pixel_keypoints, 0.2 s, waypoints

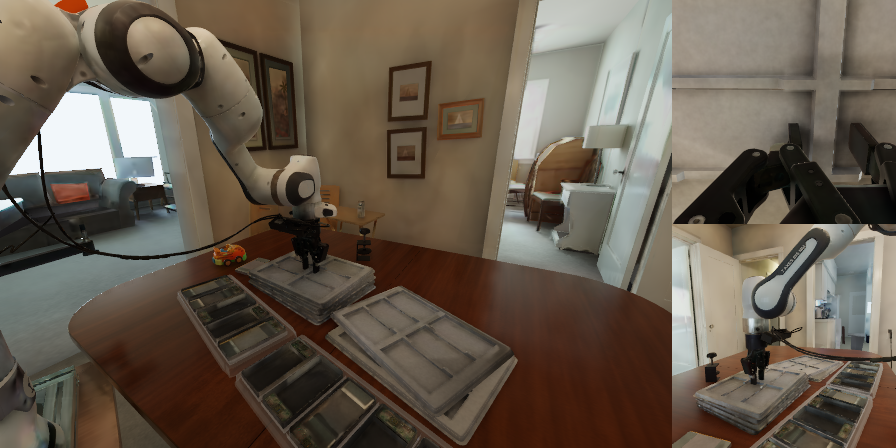R -80 138 861, 3 96 29, -79 -16 59, 42. Camera 438, -2 -96 -29

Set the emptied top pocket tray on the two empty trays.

R473511500481567503469562497
